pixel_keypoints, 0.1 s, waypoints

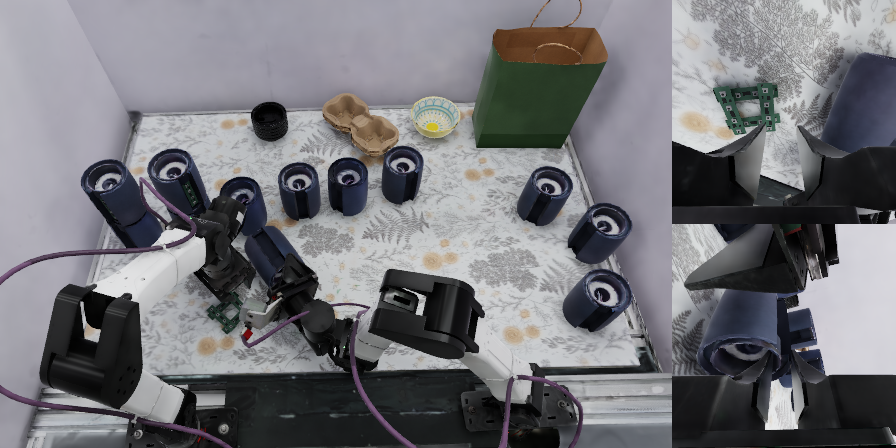R -98 78 981, -59 -66 47, 23 -69 -69, 18. L -199 130 987, -7 34 94, 71 -64 29, 35. Camera 952, -3 -54 -84

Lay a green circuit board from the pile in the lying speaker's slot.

R488626508454561496456552509 L393581504409589504386620499
